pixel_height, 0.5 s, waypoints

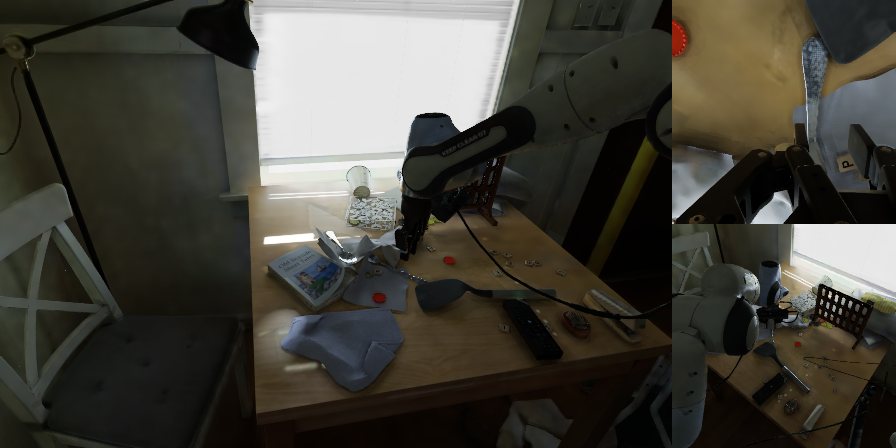R 200 573 800, -1 100 -3, -60 -3 -80, 37. Camera 646, 2 53 85, 100 -3 0

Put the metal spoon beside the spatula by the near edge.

R404270015503497499501
